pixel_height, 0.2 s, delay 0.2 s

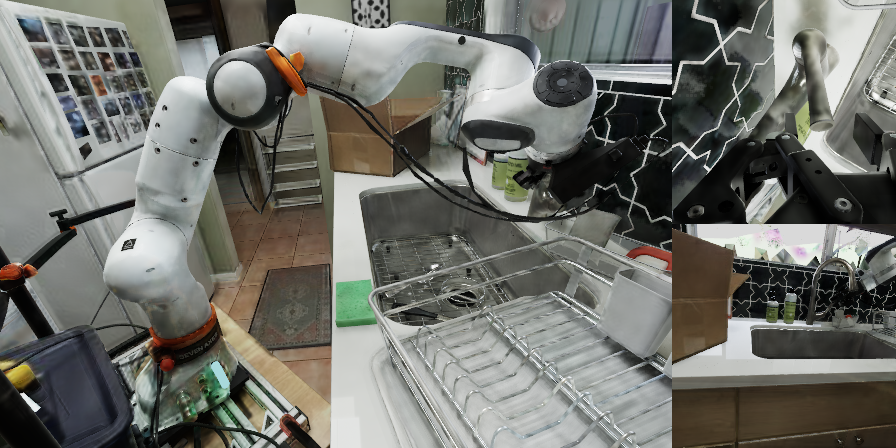R 435 277 702, 40 64 65, -84 54 -1, 48. Camera 683, -5 44 90, 99 11 0

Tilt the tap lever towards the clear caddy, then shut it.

R549182389494492498501
